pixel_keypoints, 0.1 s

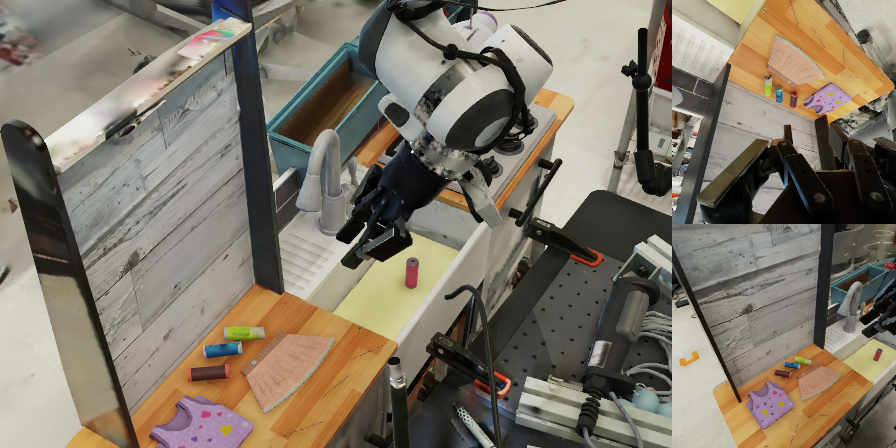R 18 31 1193, -58 66 47, 14 65 -74, 45. Camera 1050, 0 -74 -68

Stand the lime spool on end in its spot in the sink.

R539490551471541542474589547
